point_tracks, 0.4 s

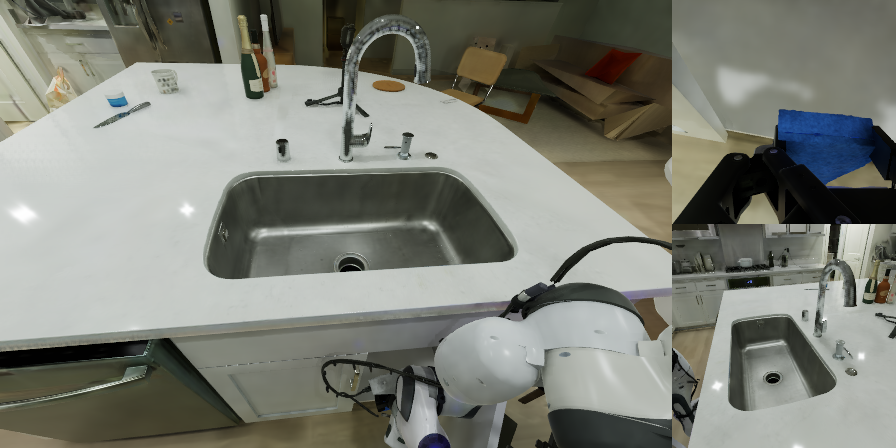R 180 531 878, -6 21 98, 96 -26 11, 62. Camera 1277, 3 -73 -69
0: (402.2, 403.3, 0.761)
1: (379.5, 391.4, 0.873)
2: (403.0, 383.2, 0.883)

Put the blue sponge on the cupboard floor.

0: (406.8, 392.4, 0.826)
1: (388.8, 376.1, 0.943)
2: (399.9, 371.6, 0.948)
